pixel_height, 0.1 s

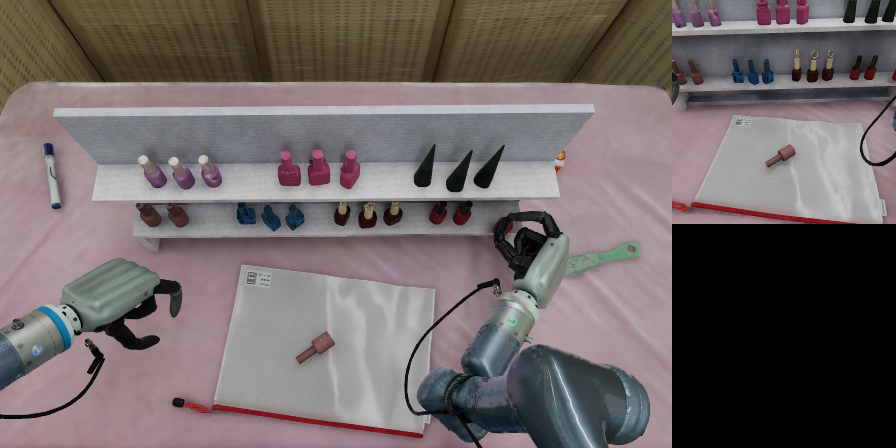R 268 716 286, -41 -11 91, 91 -2 41, 10, tips -25 97 108, -47 113 131, -43 80 86, -55 81 70, -70 83 57. L -244 705 118, 49 78 -38, 44 15 89, 34, tips 6 92 120, 22 125 140, 25 80 89, 38 82 73, 54 83 61. Camera 857, 0 93 36, 100 0 0

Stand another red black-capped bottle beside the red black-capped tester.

R500211139500500501490t500500500i500500500r500500500 L163326152500500500508t500500499i500499500
